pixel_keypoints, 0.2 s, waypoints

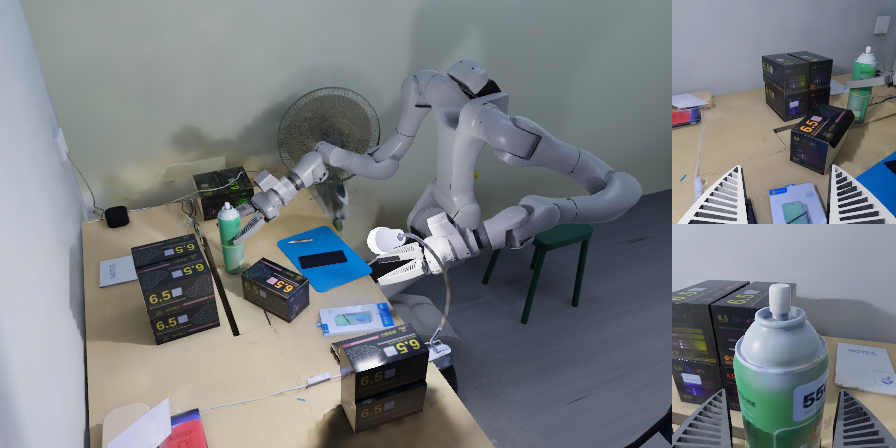R -320 25 1583, -75 61 -24, -59 -46 66, 96. L 120 114 1337, -91 32 25, 3 -56 83, 75. Camera 1062, 0 -83 -56

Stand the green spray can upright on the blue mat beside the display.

R425476500404528498384498502 L592545500546549502548588497
